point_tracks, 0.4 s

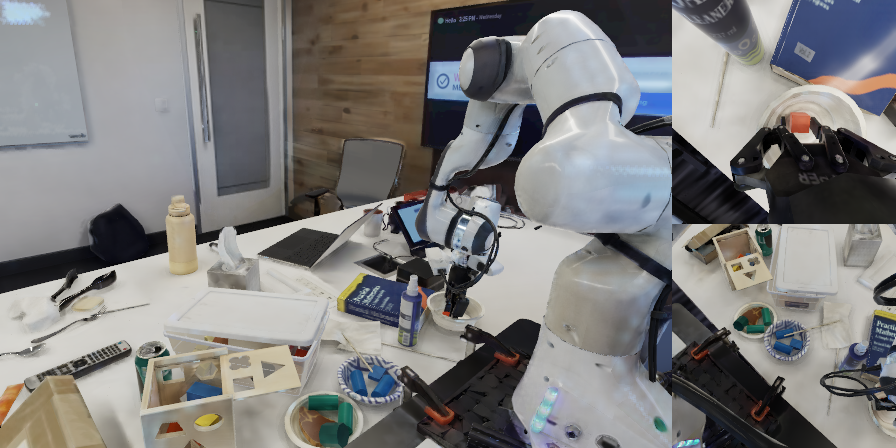R 312 258 1125, -19 93 30, 6 -30 95, 47. Camera 632, 3 -94 -33
0: (461.6, 278.8, 1.089)
1: (451.8, 324.2, 1.093)
2: (446.8, 311.6, 1.157)

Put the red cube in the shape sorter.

0: (461.9, 278.5, 1.089)
1: (451.0, 319.7, 1.115)
2: (449.0, 314.4, 1.141)
